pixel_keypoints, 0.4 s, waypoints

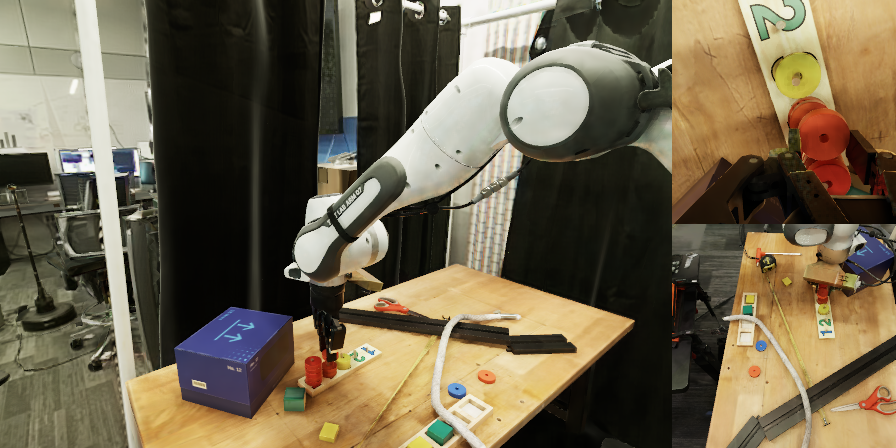R -16 277 811, 2 97 24, 39 21 -89, 35. Camera 537, -2 -97 -24

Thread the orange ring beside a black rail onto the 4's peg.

R490615500488683495496699506
